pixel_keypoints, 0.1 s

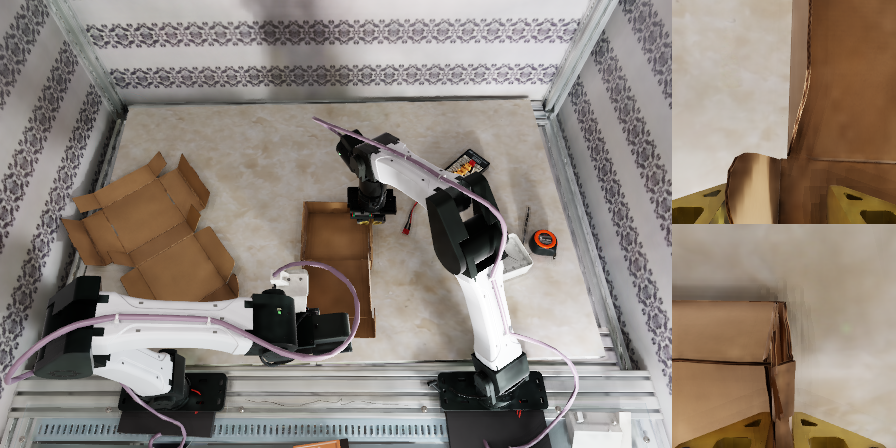R 77 -7 1074, 2 49 87, 100 0 -2, 5. L -73 178 867, 2 4 100, 100 -4 -2, 35. Camera 966, -2 -50 -87

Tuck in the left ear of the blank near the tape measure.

R536457509530501506538501506 L451664492465647494454647493
